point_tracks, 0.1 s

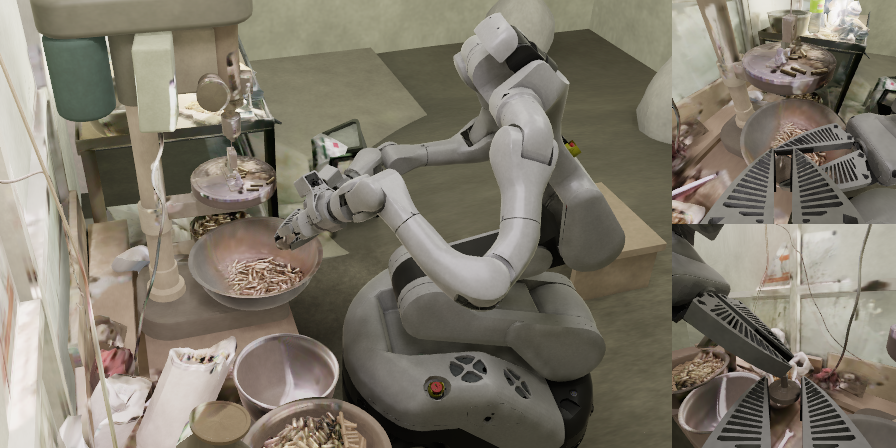R -118 39 1932, -62 57 -53, -78 -35 52, 41. L -118 14 1904, -51 21 84, 75 -37 55, 21. Camera 1433, 0 -83 -56
0: (318.4, 211.9, 1.996)
1: (296.4, 244.7, 1.916)
2: (277.5, 235.5, 1.948)
10: (310.6, 219.4, 1.803)
11: (293.1, 226.9, 1.915)
12: (279.7, 233.2, 1.893)

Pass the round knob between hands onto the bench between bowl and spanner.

0: (318.4, 212.0, 1.996)
1: (295.8, 244.5, 1.917)
2: (278.2, 235.9, 1.947)
10: (310.6, 218.8, 1.804)
11: (292.3, 226.7, 1.914)
12: (280.5, 232.2, 1.894)
